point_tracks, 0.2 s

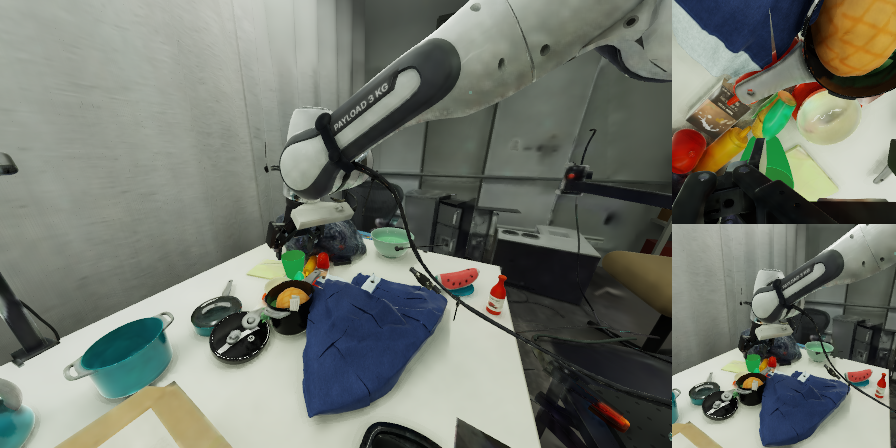R -109 80 566, -20 86 48, -79 15 -60, 88. Camera 410, -1 -94 -33
0: (300.0, 214.3, 0.509)
1: (312.0, 249.8, 0.598)
2: (275.1, 259.4, 0.534)

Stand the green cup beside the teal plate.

0: (304.8, 211.6, 0.547)
1: (313.7, 241.5, 0.647)
2: (280.4, 251.1, 0.582)
